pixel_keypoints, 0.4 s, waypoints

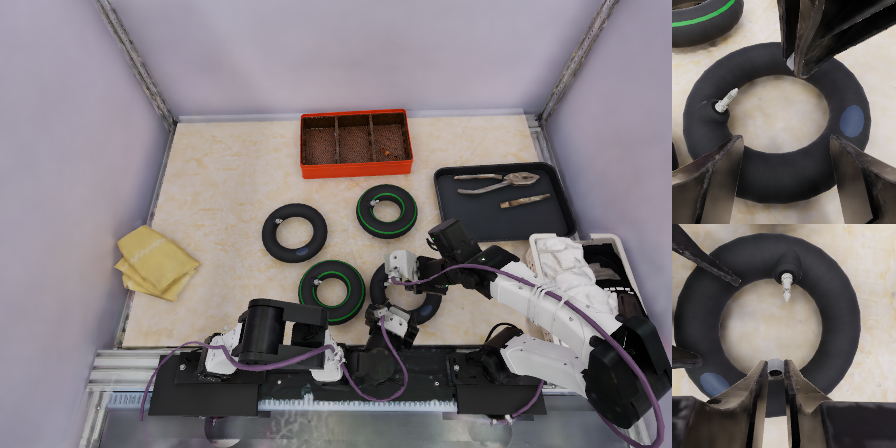R 182 139 939, -56 28 78, 2 -94 34, 12. L 147 196 943, 48 -73 49, 88 40 -27, 65. Camera 979, -4 -48 -88

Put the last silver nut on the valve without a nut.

R608574514566591509564578502 L534698520571645528543621520
